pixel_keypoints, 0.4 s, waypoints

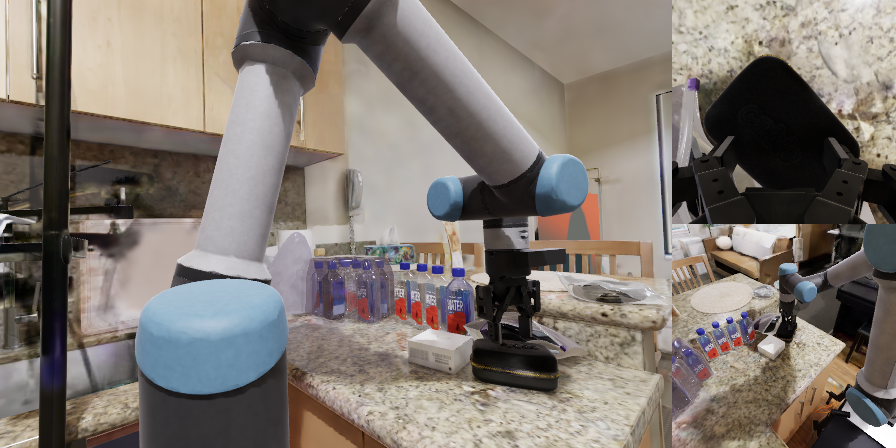R 322 201 598, 4 100 -2, -93 3 -37, 66. Camera 280, -4 -100 2

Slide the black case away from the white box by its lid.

R671574499692666500655678497
